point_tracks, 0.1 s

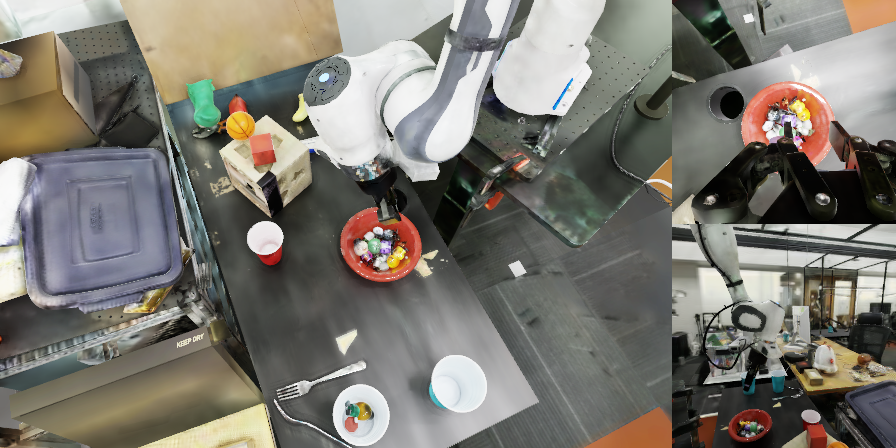R 106 -30 840, 35 43 84, 10 87 -48, 40. Camera 945, 0 -46 -89
0: (375.1, 174.4, 0.740)
1: (390.3, 194.2, 0.855)
2: (395.5, 221.9, 0.825)

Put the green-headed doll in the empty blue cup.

0: (359.6, 185.9, 0.776)
1: (378.3, 203.8, 0.889)
2: (381.7, 230.7, 0.860)
